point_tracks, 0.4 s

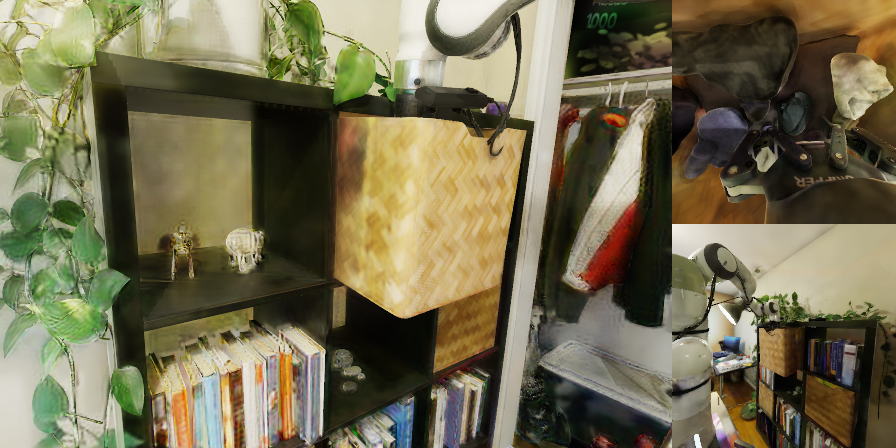R 140 -84 711, -3 94 35, -85 16 -50, 73. Camera 257, 3 -98 -19
0: (413.6, 118.6, 0.669)
1: (424.1, 179.4, 0.734)
2: (388.7, 184.0, 0.687)

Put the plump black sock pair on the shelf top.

0: (412.2, 117.3, 0.669)
1: (422.9, 178.3, 0.734)
2: (387.3, 182.7, 0.688)
